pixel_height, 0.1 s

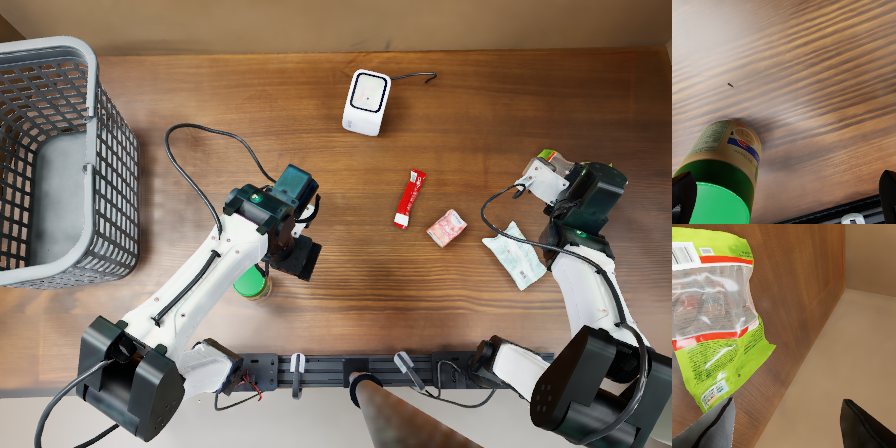R 466 740 322, 52 54 66, 23 -83 50, 56. L -100 772 175, 2 100 -2, 93 -2 -37, 90. Camera 893, 0 95 30, 100 0 0

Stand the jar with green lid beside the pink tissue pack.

R586176171505499498501 L266265127502495500499
